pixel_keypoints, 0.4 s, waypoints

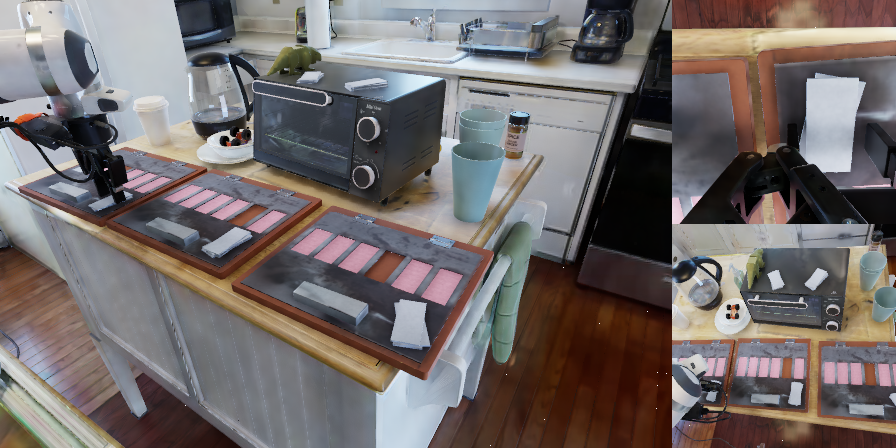R -455 -59 851, 3 85 53, -82 -28 50, 53. Camera 410, -3 -85 -52

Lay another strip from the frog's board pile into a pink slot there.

R254373498284465499266452495
